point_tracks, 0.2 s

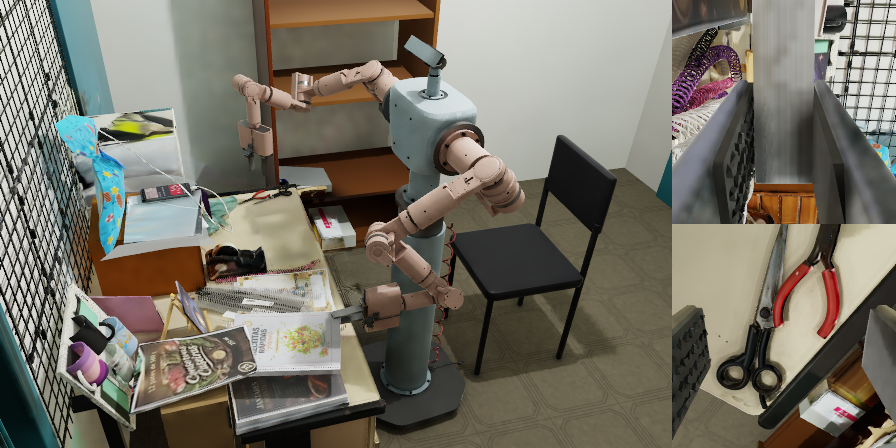R -300 -211 2347, 1 82 57, -77 -36 53, 59. L 2 266 1729, -96 17 -23, -1 -81 -58, 18. Camera 1292, 0 -83 -56
0: (255.8, 141.5, 2.279)
1: (265.6, 172.6, 2.326)
2: (251.2, 166.3, 2.368)
10: (376.5, 308.6, 1.757)
11: (336.8, 312.5, 1.718)
12: (336.9, 322.1, 1.740)

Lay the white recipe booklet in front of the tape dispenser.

0: (255.8, 141.5, 2.279)
1: (265.6, 172.7, 2.326)
2: (251.1, 166.3, 2.368)
10: (381.2, 304.8, 1.769)
11: (341.0, 308.8, 1.742)
12: (341.1, 313.8, 1.754)
